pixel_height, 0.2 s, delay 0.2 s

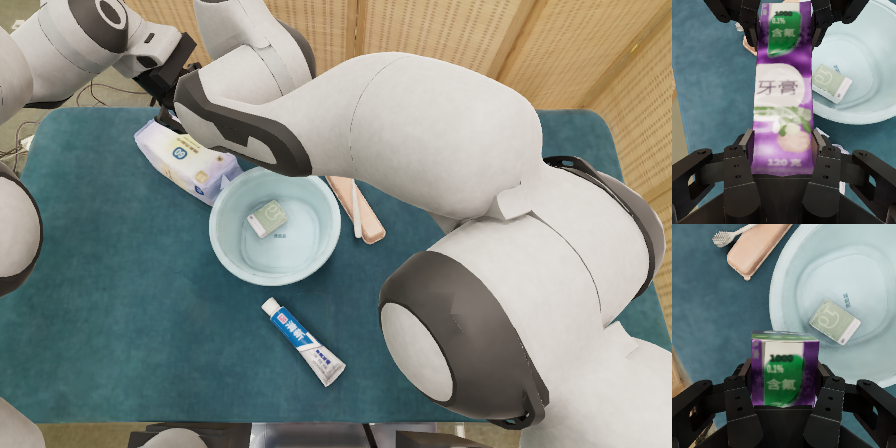R -131 682 447, 0 100 0, -34 0 -94, 49. L -239 678 487, 47 86 -17, -34 0 -94, 46. Camera 858, 0 93 38, 100 -1 0

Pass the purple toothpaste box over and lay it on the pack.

R263136195500500500536 L209122178500500500460
